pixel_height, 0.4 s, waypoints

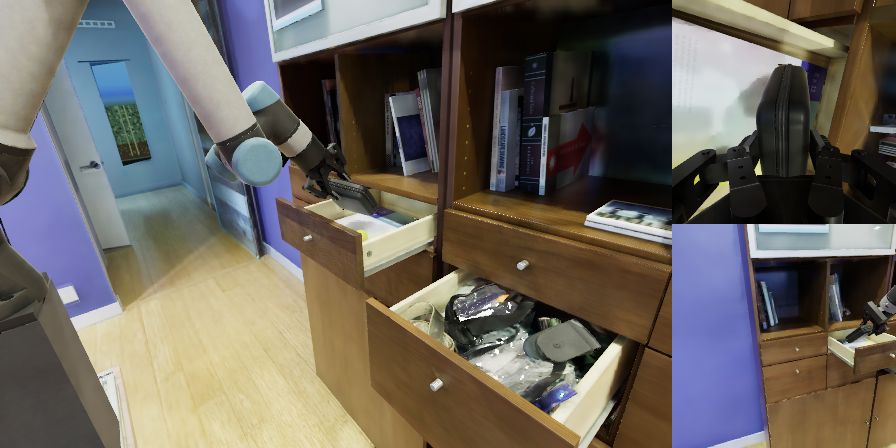R -8 218 786, 52 77 37, 53 -63 56, 42. Camera 587, -3 37 93, 100 9 0

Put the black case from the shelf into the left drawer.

R346193347505500494460
